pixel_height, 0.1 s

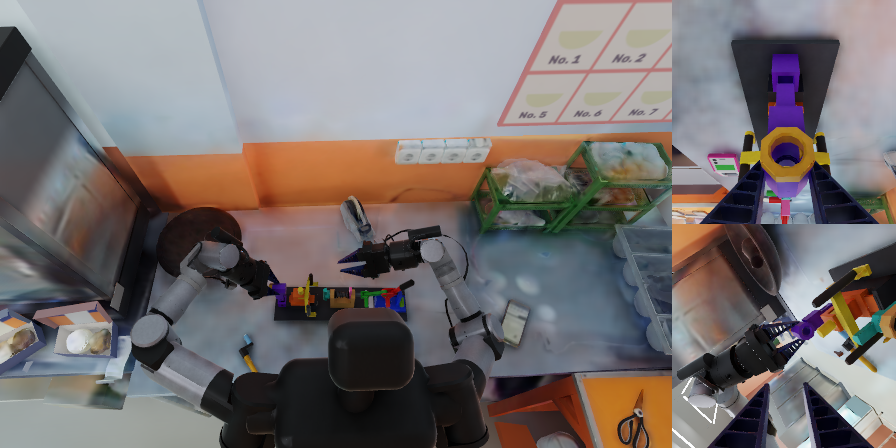R 27 1084 518, -93 37 4, 29 80 -53, 29. L -185 1176 478, 46 89 0, 1 0 100, 34. Camera 1320, 1 85 53, 100 -1 0

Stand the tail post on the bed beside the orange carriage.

R342266236500500500501 L277289139500500500466
